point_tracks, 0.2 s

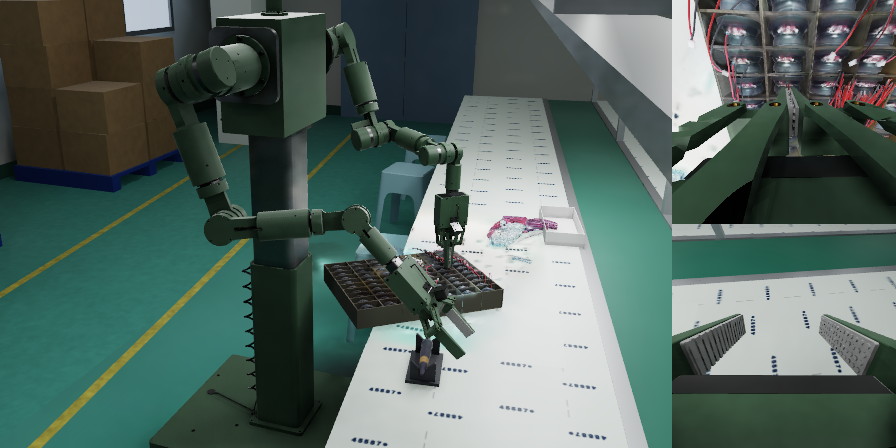R 267 248 1385, 66 75 -2, -37 30 -88, 85. L 338 116 2050, 0 94 35, -95 11 -30, 1. Base. Camera 898, 0 -94 -34
0: (427.4, 301.6, 1.387)
1: (471.5, 334.2, 1.431)
2: (461.3, 357.8, 1.339)
10: (450.2, 225.0, 2.008)
11: (444.9, 262.7, 2.047)
12: (451.0, 261.8, 2.053)
base: (0.000, 0.000, 0.000)

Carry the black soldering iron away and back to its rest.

0: (427.3, 301.6, 1.387)
1: (471.5, 334.3, 1.431)
2: (461.3, 357.9, 1.339)
10: (450.7, 225.1, 2.009)
11: (445.4, 262.8, 2.047)
12: (451.3, 261.9, 2.053)
